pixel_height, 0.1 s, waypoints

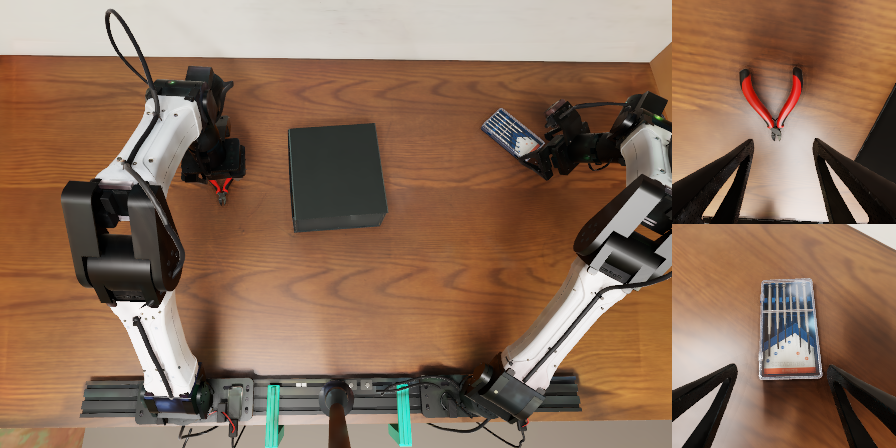R 470 753 443, -42 79 44, 73 1 68, 89. L -208 730 348, 1 100 -2, 100 -1 7, 59. Camera 790, 3 94 33, 100 -3 0

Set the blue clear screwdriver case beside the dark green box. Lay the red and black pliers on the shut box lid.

R537148037501499500501 L217178062501498502499
